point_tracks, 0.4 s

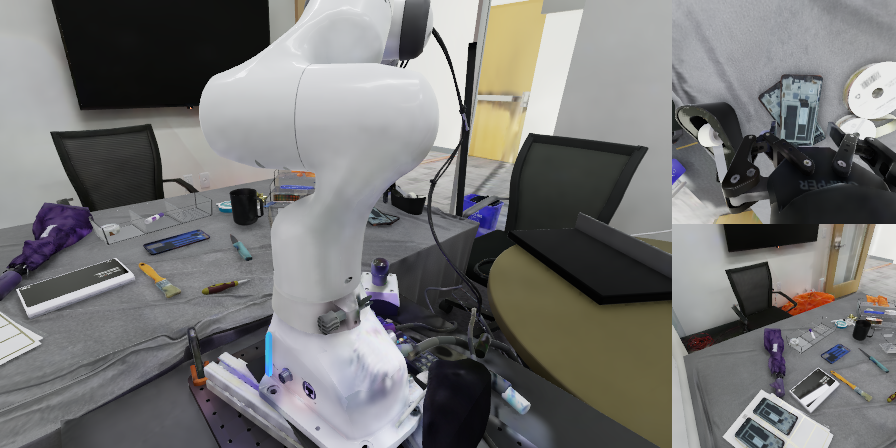R 122 -66 1158, 0 92 38, -94 13 -30, 88. Camera 433, 0 -92 -38
0: (374.1, 169.0, 1.112)
1: (387.1, 202.5, 1.174)
2: (357.7, 206.1, 1.141)

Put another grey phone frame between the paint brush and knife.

0: (374.2, 175.1, 1.119)
1: (387.2, 208.2, 1.181)
2: (357.8, 211.8, 1.148)
